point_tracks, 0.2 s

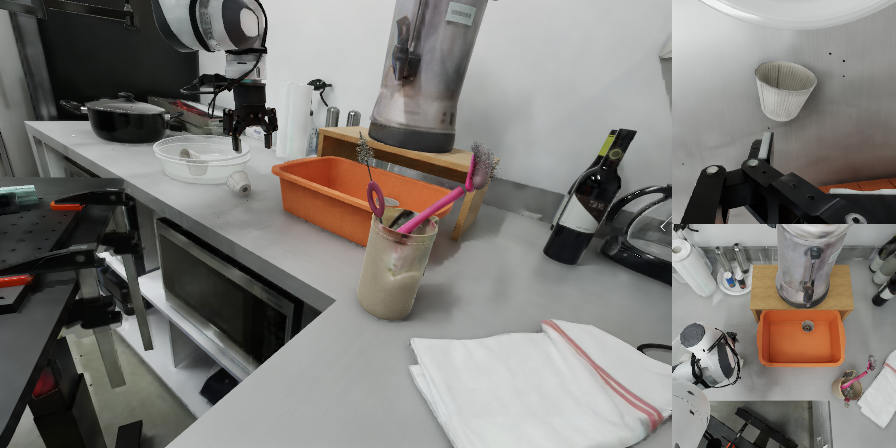R -213 -188 770, -5 90 44, 64 -30 70, 89. Camera 299, 14 -90 -42
0: (250.5, 101.5, 0.718)
1: (235.4, 154.4, 0.732)
2: (270.6, 148.8, 0.808)

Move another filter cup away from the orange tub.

0: (242.7, 106.2, 0.715)
1: (223.6, 157.6, 0.729)
2: (261.7, 154.4, 0.803)
